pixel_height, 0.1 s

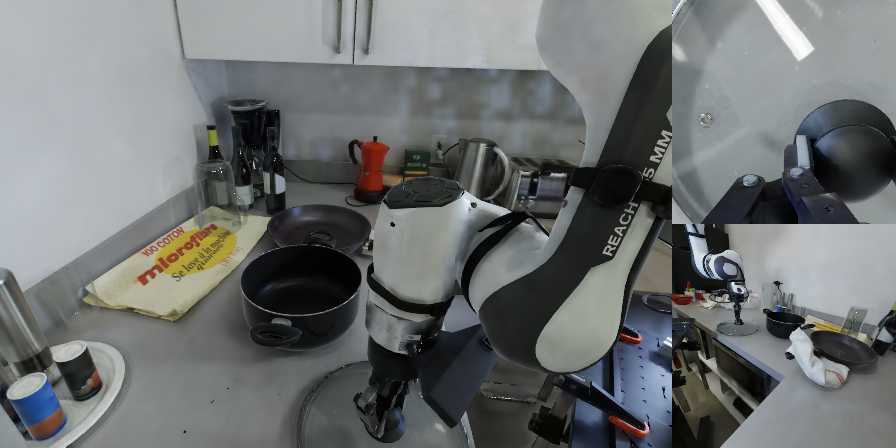R 85 445 293, 0 100 0, -70 0 -71, 47. Camera 494, 1 44 90, 100 -3 0

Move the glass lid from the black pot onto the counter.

R388416047500500500468
